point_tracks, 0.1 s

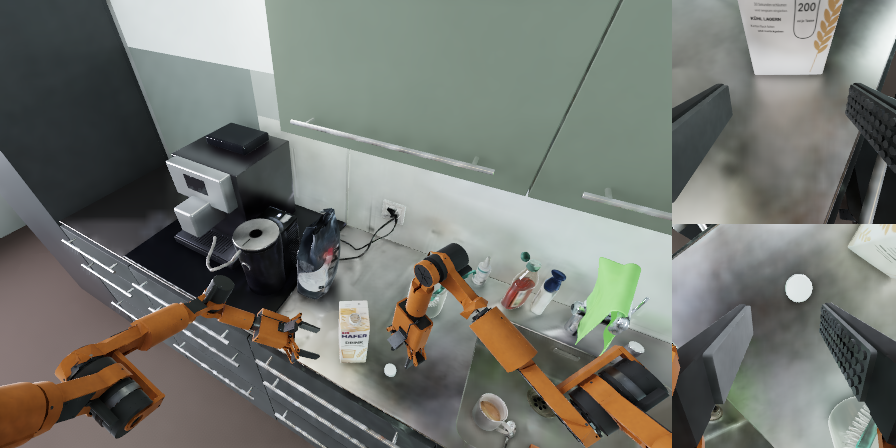R 169 336 820, 0 75 67, -52 -57 64, 46. L -52 345 924, 82 42 39, 2 66 -75, 73. Base. Camera 1098, 0 -75 -66
0: (409.4, 330.6, 0.740)
1: (410.7, 366.1, 0.799)
2: (394.0, 344.8, 0.841)
10: (281.2, 331.7, 0.877)
11: (317.7, 359.2, 0.889)
12: (318.3, 329.0, 0.959)
base: (0.000, 0.000, 0.000)

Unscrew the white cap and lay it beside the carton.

0: (409.4, 330.6, 0.740)
1: (410.8, 366.3, 0.798)
2: (393.8, 344.7, 0.841)
10: (279.8, 330.4, 0.870)
11: (316.6, 358.2, 0.882)
12: (317.4, 328.0, 0.951)
